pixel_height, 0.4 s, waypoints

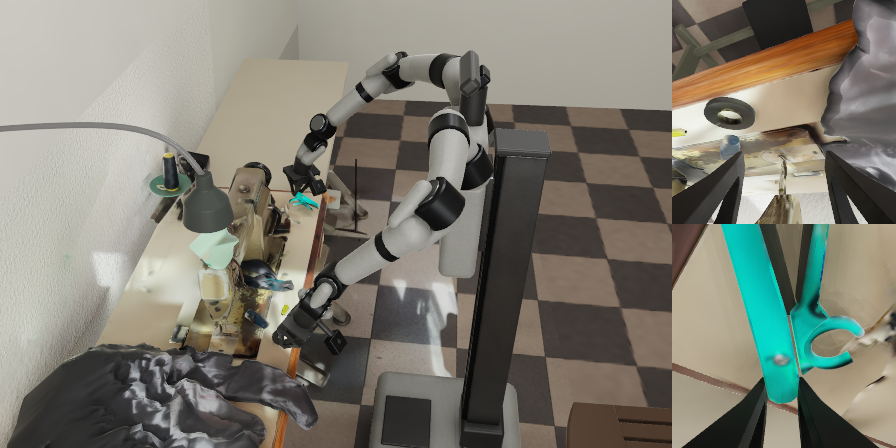R -123 1205 1940, -21 97 15, -80 -8 -60, 19. L -105 1155 1228, -40 88 25, -47 4 -88, 51. Camera 1237, 0 56 83, 100 0 0

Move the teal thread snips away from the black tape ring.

R296193026499499501481 L290337082500500500501
